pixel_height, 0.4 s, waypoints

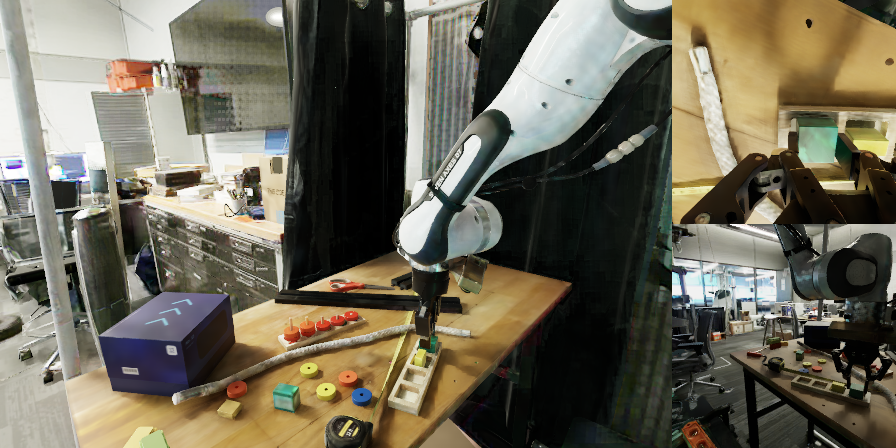R 178 433 675, 0 100 1, -45 1 -89, 32. Camera 471, -1 25 97, 100 5 0

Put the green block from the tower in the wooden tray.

R427337039500500500468
